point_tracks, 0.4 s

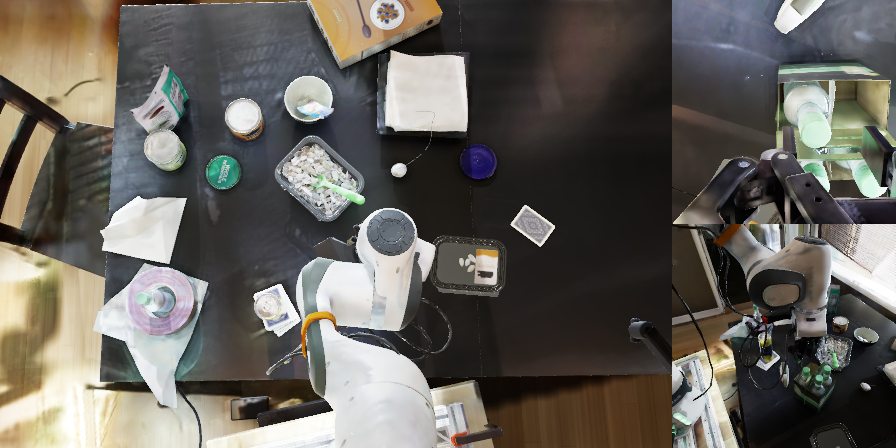R 76 75 1145, 0 18 98, -46 -87 16, 48. Camera 1352, 0 -18 -98
0: (378.6, 253.5, 1.027)
1: (382.2, 276.4, 1.140)
2: (366.2, 246.5, 1.151)

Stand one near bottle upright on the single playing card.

0: (385.1, 252.0, 1.037)
1: (388.2, 275.1, 1.149)
2: (371.6, 245.9, 1.160)
